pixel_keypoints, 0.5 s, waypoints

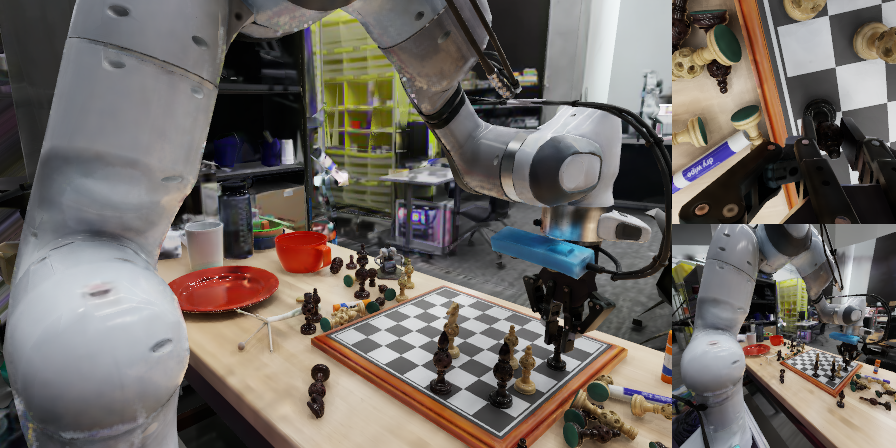R 336 175 679, 0 97 24, -45 -21 86, 21. Camera 409, -1 -97 -25

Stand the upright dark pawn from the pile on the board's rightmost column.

R732560501729678511714667491
